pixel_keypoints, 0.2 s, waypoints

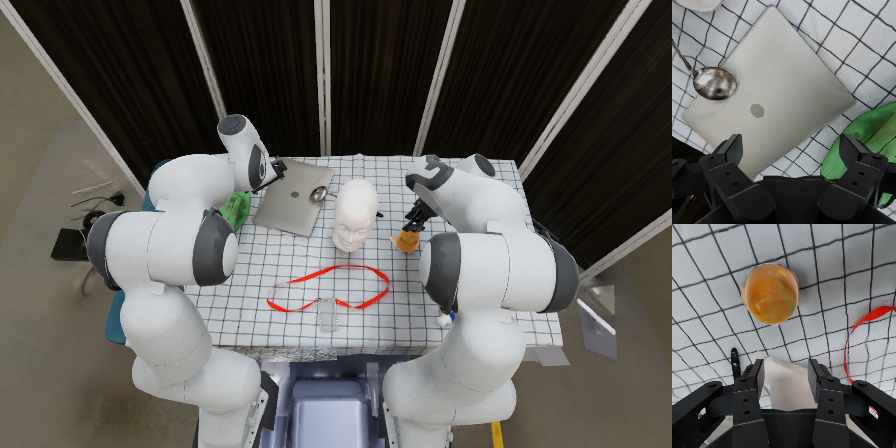R 225 -7 1206, -41 41 82, -29 79 -54, 39. L -212 -125 1226, 10 34 94, -85 52 -9, 85. Camera 1184, 0 -50 -86

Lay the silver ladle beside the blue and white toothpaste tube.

R594465539570477534566501529 L427404544425439545453420536
